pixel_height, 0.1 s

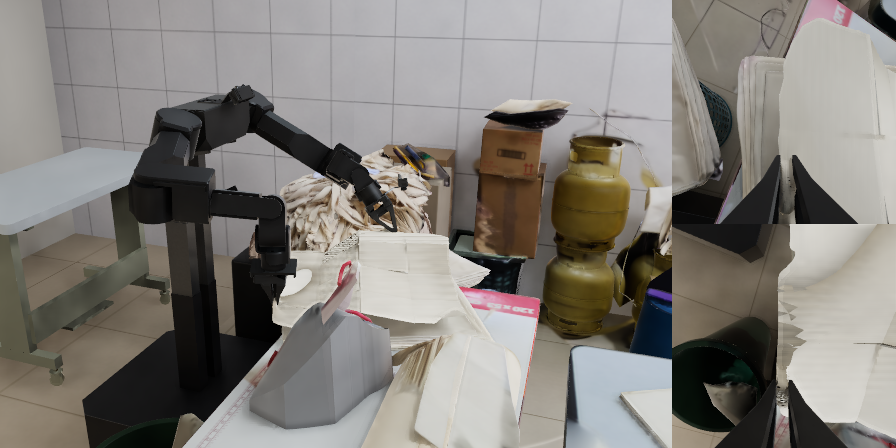R -141 681 1363, -1 99 11, 100 1 1, 8. L 155 621 1664, 55 79 -25, 0 -31 -95, 9. Camera 769, 0 34 94, 100 0 0

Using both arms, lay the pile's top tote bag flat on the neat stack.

R286286104502498498492 L404218174501500499491
